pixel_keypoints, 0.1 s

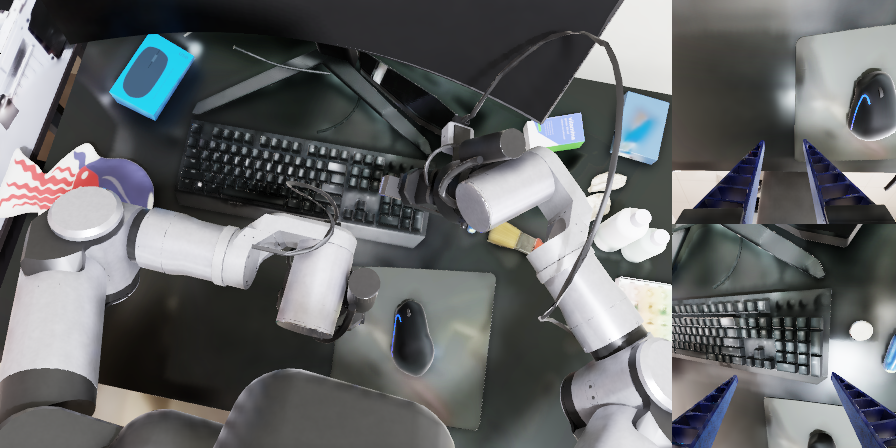R 121 -39 1064, -32 -5 95, 91 25 32, 102. L -20 144 1018, 1 26 97, 99 13 -5, 45. Camera 1121, 0 -25 -97

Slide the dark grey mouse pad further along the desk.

R615459503543440501612471504 L492628500513646501474638500
